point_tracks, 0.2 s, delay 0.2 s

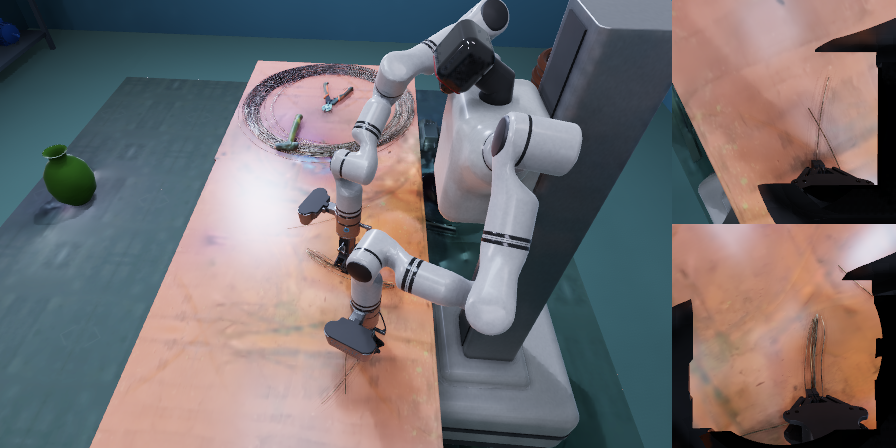R 26 116 1148, -1 72 70, 48 -60 63, 1. L 58 285 1002, 0 70 71, -87 -35 35, 2. Camera 930, 0 -70 -71
0: (347.7, 236.5, 1.065)
1: (344.2, 272.3, 1.142)
2: (348.2, 266.7, 1.155)
10: (364.4, 322.9, 0.916)
11: (357.8, 350.0, 1.006)
12: (366.4, 354.4, 0.998)

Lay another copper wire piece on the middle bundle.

0: (346.7, 238.2, 1.079)
1: (342.3, 274.4, 1.153)
2: (346.0, 269.4, 1.166)
10: (364.4, 322.9, 0.916)
11: (358.1, 350.2, 1.006)
12: (366.1, 354.3, 0.999)
